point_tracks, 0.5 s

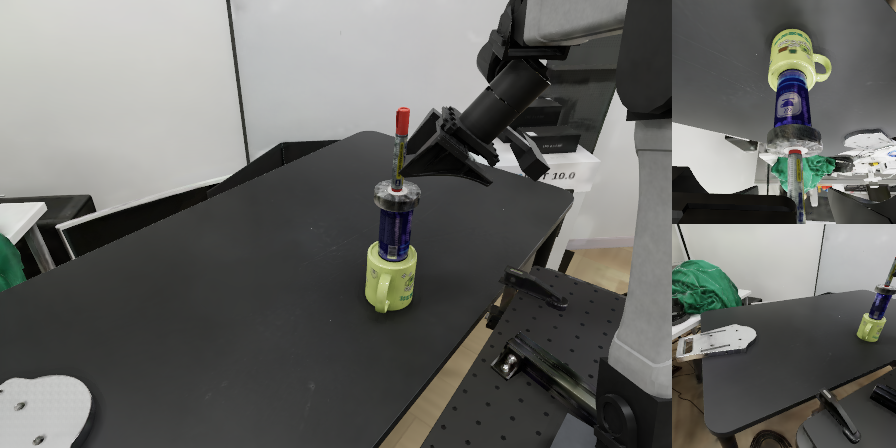R 106 -98 629, -57 63 52, -15 55 -82, 74. Camera 540, 0 -83 -55
0: (466.6, 93.4, 0.566)
1: (407.8, 145.5, 0.668)
2: (407.0, 172.1, 0.590)

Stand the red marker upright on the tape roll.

0: (470.2, 93.0, 0.565)
1: (409.5, 144.8, 0.665)
2: (409.6, 171.2, 0.588)
